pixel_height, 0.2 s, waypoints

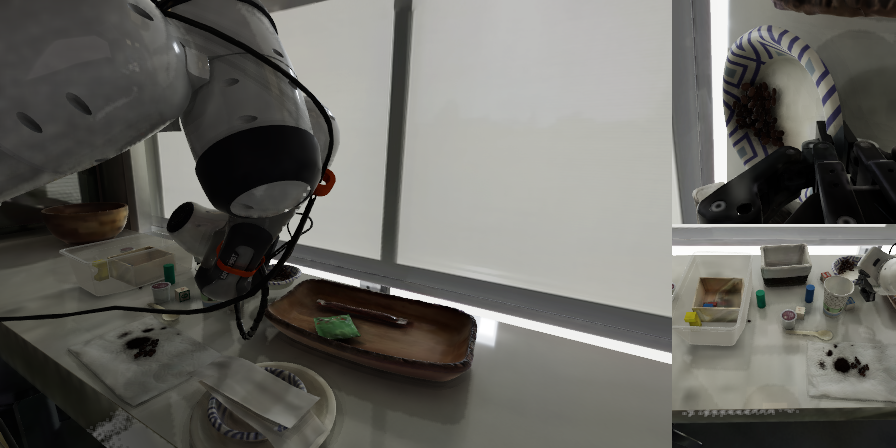R -191 366 841, 30 68 67, -23 73 -64, 10. Camera 421, 1 22 97, 100 -2 0

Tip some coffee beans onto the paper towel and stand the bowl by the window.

R261292029500500503499
